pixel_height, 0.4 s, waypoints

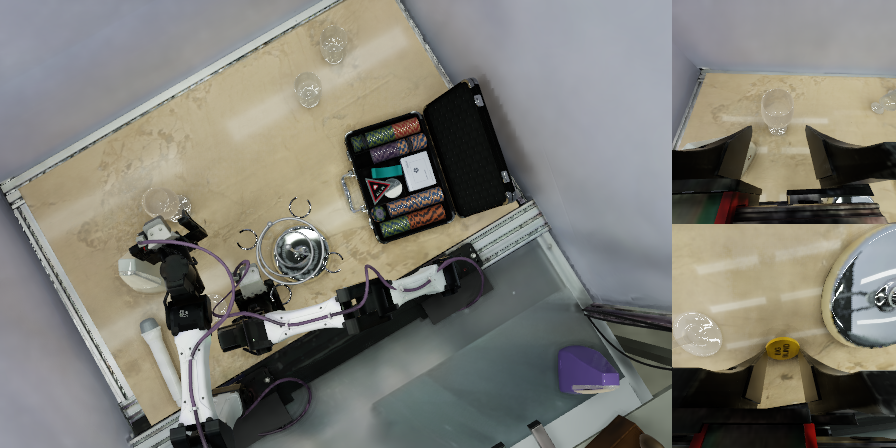R -176 1550 -100, -16 86 49, 94 -2 35, 50. L -370 1354 80, -46 35 81, 86 -5 51, 87. Camera 1572, 1 100 6, 100 -1 0

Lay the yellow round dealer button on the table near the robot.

R262299024501500501495 L167224218500500500501
